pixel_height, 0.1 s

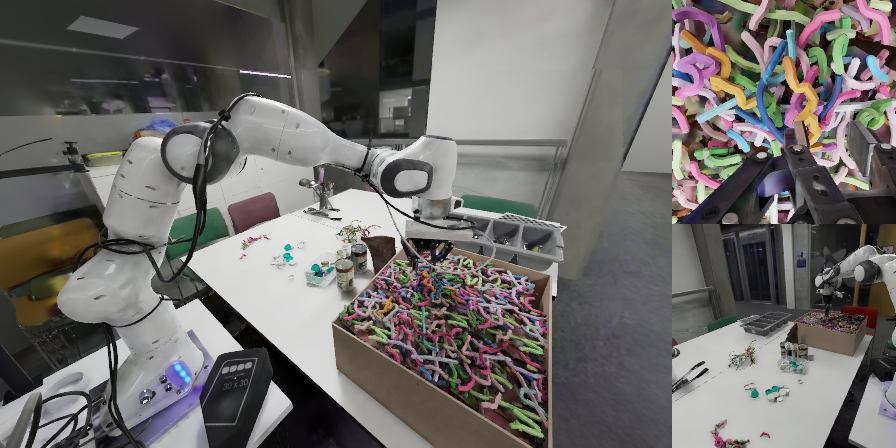R 216 397 543, -1 100 1, -97 -1 24, 33. Camera 641, -3 41 91, 100 7 0

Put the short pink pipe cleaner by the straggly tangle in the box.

R395253269499502500500
